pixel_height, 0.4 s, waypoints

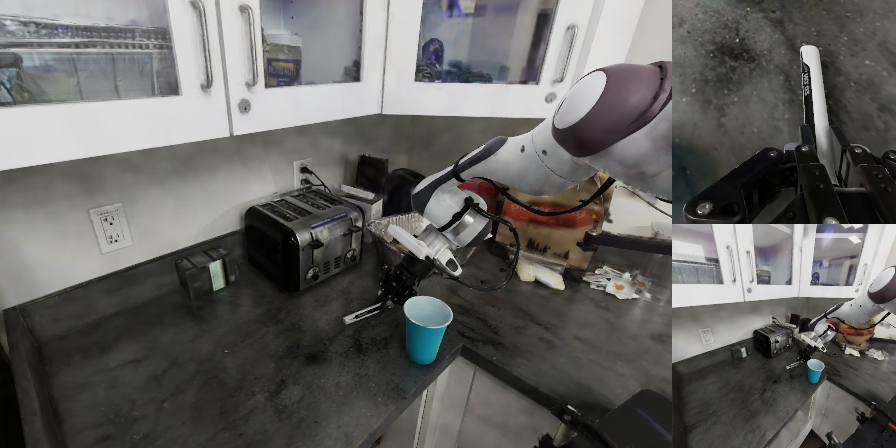R 120 567 703, -65 70 -30, -43 -1 90, 19. Camera 591, 1 44 90, 100 -2 0

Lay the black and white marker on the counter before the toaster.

R379306022499499501481
